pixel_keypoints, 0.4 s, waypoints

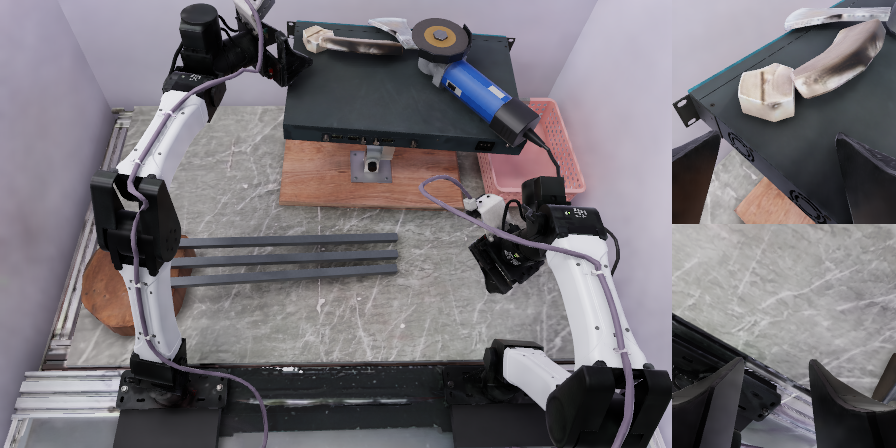R 303 100 893, -22 27 94, 80 -50 33, 49. L -83 -335 908, 78 -49 38, 62 67 -40, 88. Camera 958, 2 -52 -85

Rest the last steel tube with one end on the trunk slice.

R702562501650594501673566500 L401270505471256505440215503
